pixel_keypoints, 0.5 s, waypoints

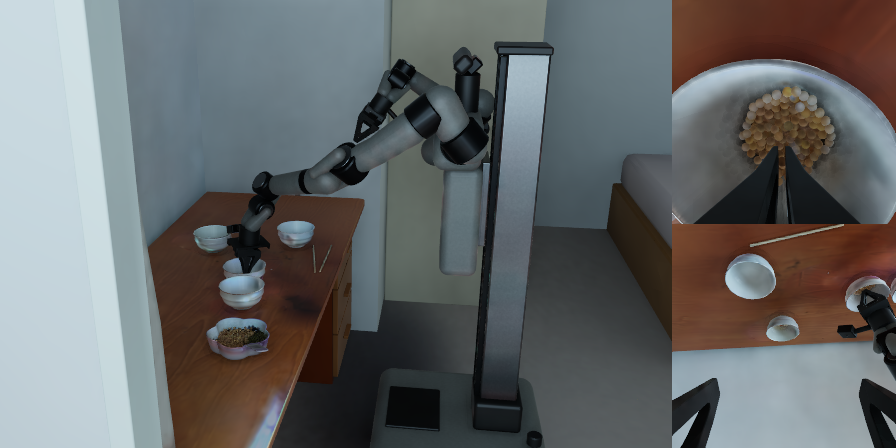R 66 -253 2079, -56 78 29, -12 27 -96, 89. L -247 129 1989, -13 91 38, 86 -9 51, 4. Camera 845, 0 -94 -34

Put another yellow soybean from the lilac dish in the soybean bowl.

L414510501416568502405571500
